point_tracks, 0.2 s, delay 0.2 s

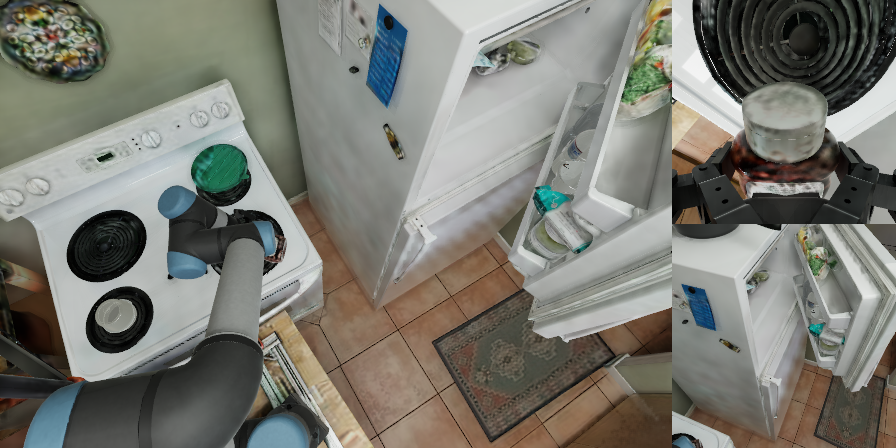R -239 57 1015, 37 37 85, 20 -93 31, 75. Camera 1074, 0 -42 -91
0: (224.3, 229.1, 0.913)
1: (246.6, 260.2, 1.001)
2: (255.7, 228.4, 1.030)

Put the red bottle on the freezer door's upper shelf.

0: (247.5, 212.9, 0.821)
1: (270.6, 233.3, 0.929)
2: (281.0, 214.8, 0.928)
